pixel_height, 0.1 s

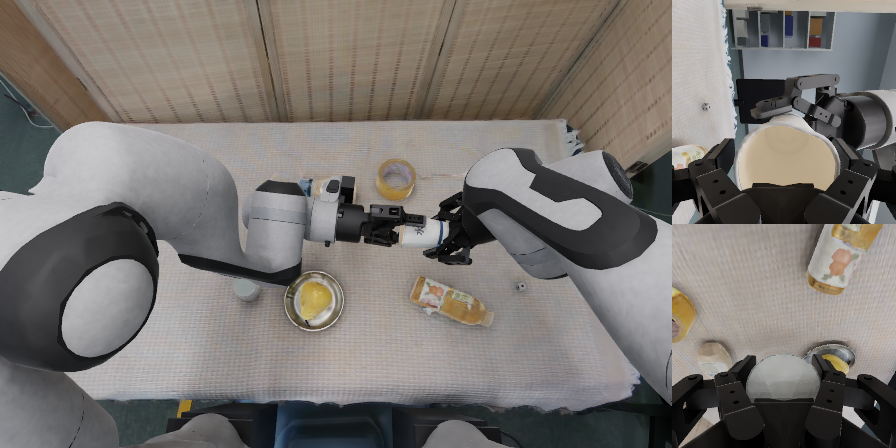R 187 691 262, -50 86 7, -13 0 -99, 52. L 155 673 271, 99 1 -12, 1 -100 1, 84. Camera 879, 0 92 39, 100 0 0

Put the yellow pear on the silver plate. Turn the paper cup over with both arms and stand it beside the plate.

R432238188500500500499 L417232207500501499481
